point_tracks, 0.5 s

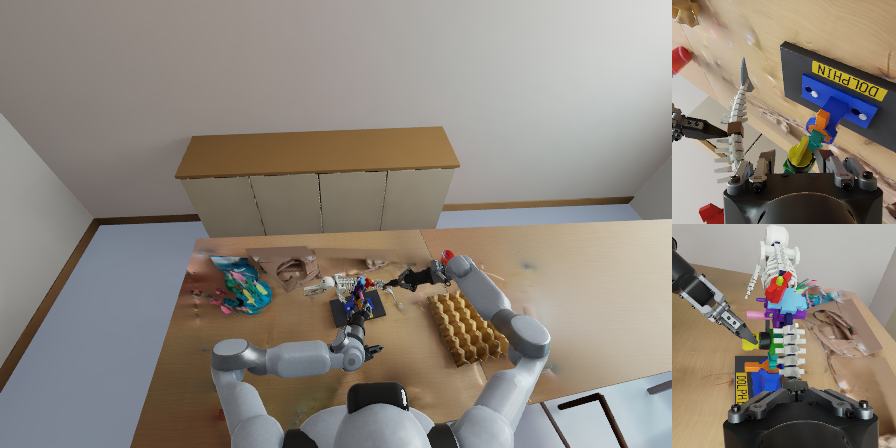R 201 245 1282, -88 27 40, -5 -87 48, 0. L 102 309 1253, 20 -30 93, -78 53 34, 45. Camera 1290, -2 -66 -75
0: (415.3, 279.0, 1.235)
1: (386.4, 287.4, 1.277)
2: (385.8, 282.6, 1.287)
10: (357.7, 320.6, 1.142)
11: (355.3, 306.4, 1.264)
12: (368.7, 299.0, 1.242)

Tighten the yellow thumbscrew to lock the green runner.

0: (415.3, 278.9, 1.235)
1: (386.4, 287.4, 1.277)
2: (385.8, 282.6, 1.287)
10: (353.1, 326.9, 1.156)
11: (356.9, 308.5, 1.273)
12: (366.2, 300.1, 1.236)
